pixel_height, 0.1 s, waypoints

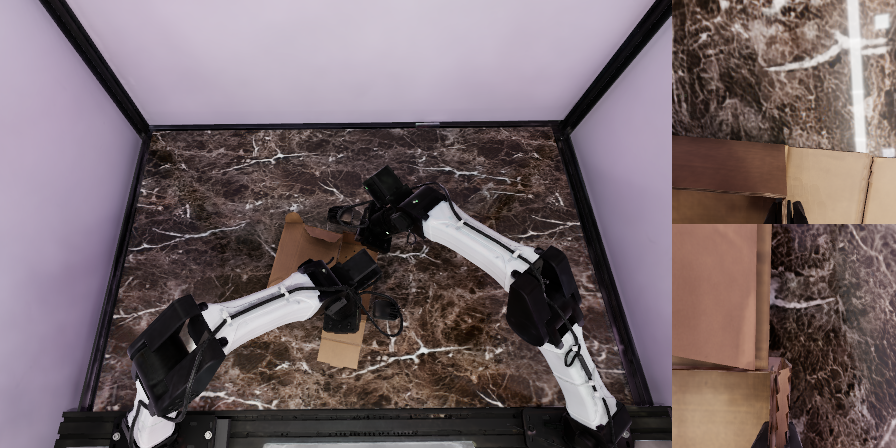R 50 867 365, -46 88 9, 22 1 98, 8. L 28 877 186, 26 97 -3, -9 -1 -100, 2. Camera 908, -1 91 42, 100 1 0

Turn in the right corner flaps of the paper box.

R361239036500500496497 L349316027501499502522
